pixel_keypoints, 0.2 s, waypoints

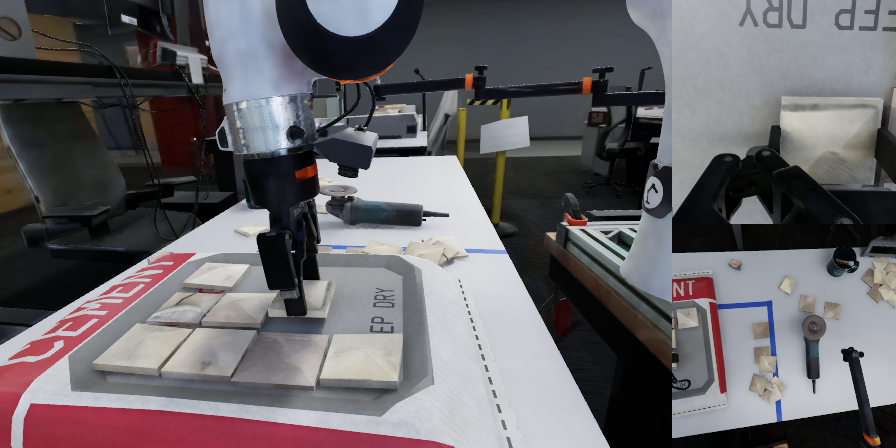R -36 81 445, 15 95 29, -15 31 -94, 70. Camera 310, -6 -95 -31

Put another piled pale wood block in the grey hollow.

R444468503470596481456641527
